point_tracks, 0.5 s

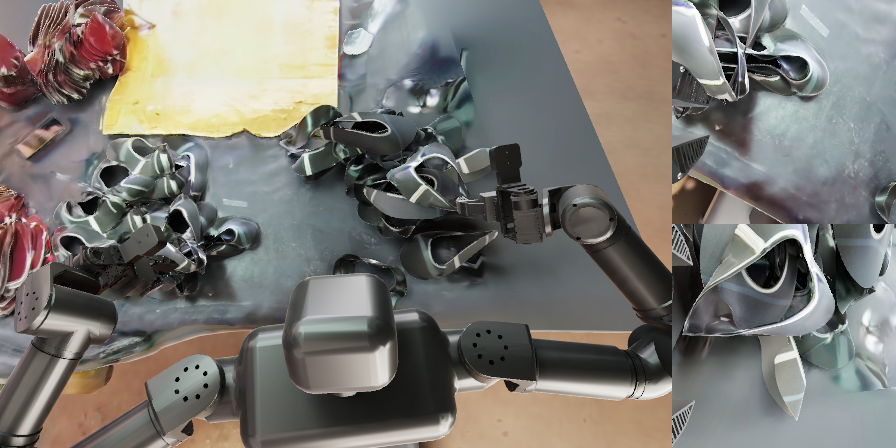R 340 -63 937, 0 -20 98, 98 -19 -4, 94. L -367 111 908, 31 14 94, 52 80 -29, 22. Camera 1109, -2 -34 -94
0: (502.6, 204.9, 0.819)
1: (457.3, 201.7, 0.939)
2: (506.1, 192.0, 0.934)
10: (131.8, 271.5, 0.796)
11: (177.5, 281.0, 0.902)
12: (170.0, 265.3, 0.915)

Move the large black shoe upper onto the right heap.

done
